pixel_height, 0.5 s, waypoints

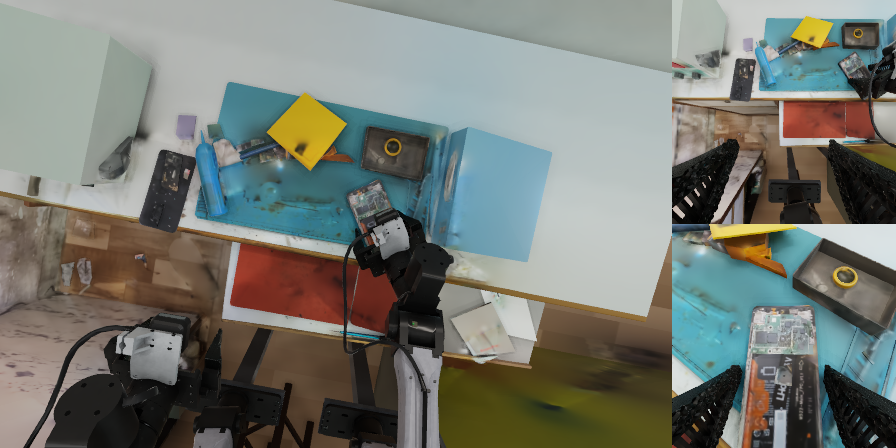R 92 788 -100, -27 75 60, 92 2 40, 88. L -209 544 -220, 9 90 43, 98 0 -20, 94. Camera 806, 1 99 -12, 100 -1 0

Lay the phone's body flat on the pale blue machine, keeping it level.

R379224020500500500476 L185332262
